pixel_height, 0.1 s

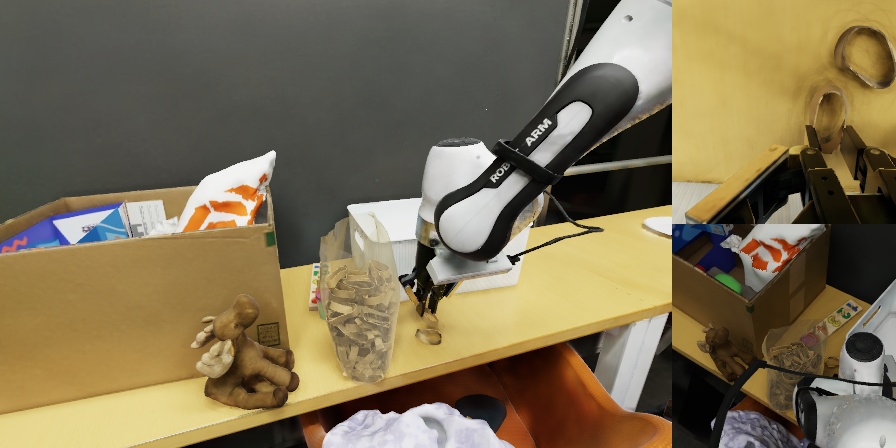R 170 397 579, -5 99 16, -96 -1 -26, 23. Camera 427, -1 34 94, 100 4 0

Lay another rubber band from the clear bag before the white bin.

R425309021505498500477
